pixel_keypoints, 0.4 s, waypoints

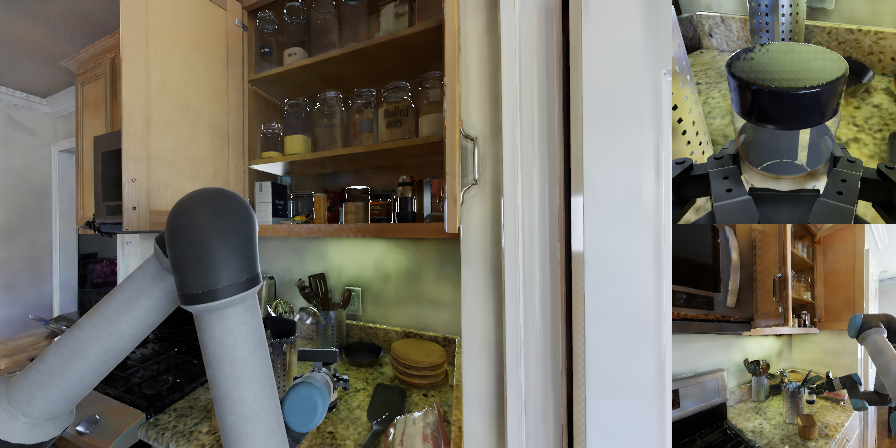R -30 414 727, 8 37 93, 100 -1 -8, 54. Camera 518, -1 -100 0

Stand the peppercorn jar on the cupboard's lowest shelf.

R505644547503647537516647540
